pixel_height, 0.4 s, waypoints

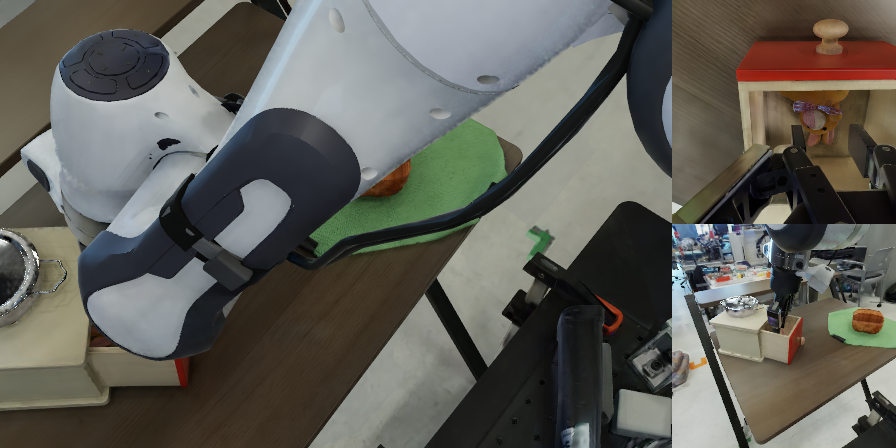R -205 736 367, -18 98 -1, 5 0 -100, 37. Camera 816, 0 85 53, 100 0 0

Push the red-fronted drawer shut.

R136278136500500498499
